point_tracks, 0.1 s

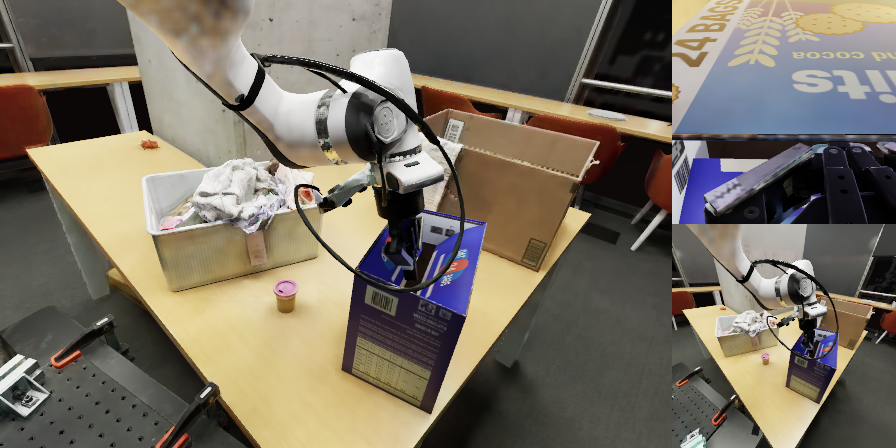R 127 84 606, 21 91 37, 45 -42 79, 0. Camera 549, 6 -85 -52
0: (400.8, 208.1, 0.561)
1: (408.9, 276.4, 0.598)
2: (412.3, 270.0, 0.614)

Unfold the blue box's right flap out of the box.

0: (403.3, 217.0, 0.568)
1: (409.9, 283.1, 0.608)
2: (413.0, 276.5, 0.623)
